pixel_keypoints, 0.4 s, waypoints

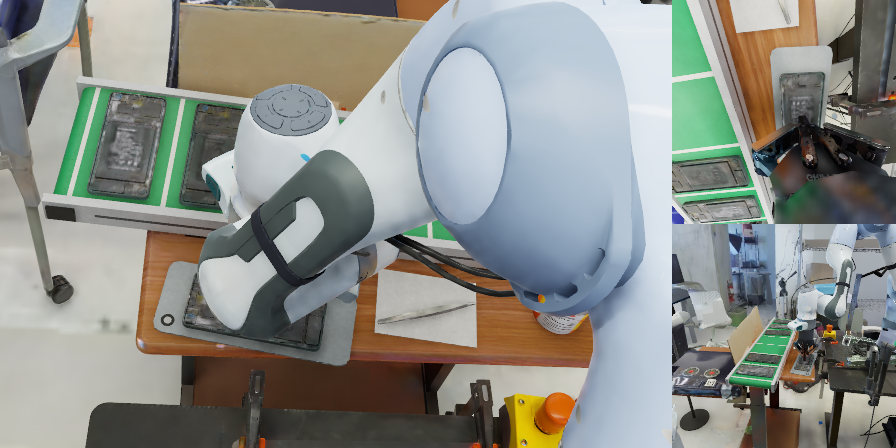R -91 93 976, -15 56 82, -15 80 -58, 1. Camera 893, 15 -55 -82

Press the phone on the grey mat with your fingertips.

R432560507425629505422646508
